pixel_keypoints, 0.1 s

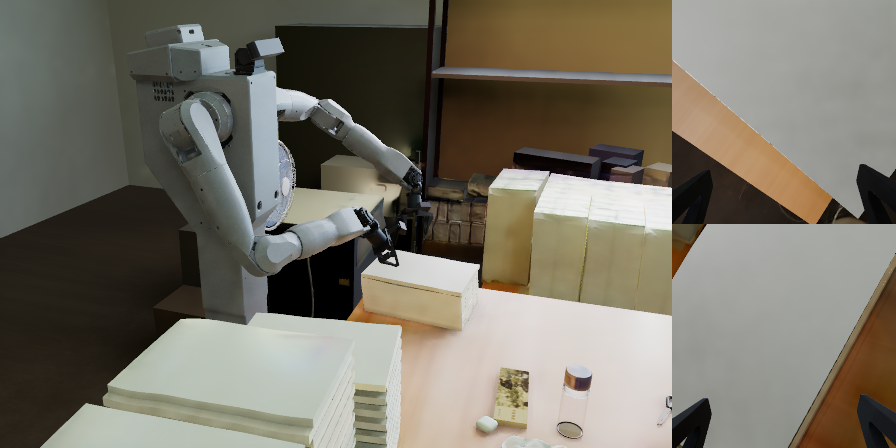R 204 115 2195, 59 62 53, 11 58 -80, 90. L 312 32 2424, 2 99 -16, -95 -3 -31, 90. Camera 1098, 0 -94 -34

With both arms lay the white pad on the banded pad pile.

done
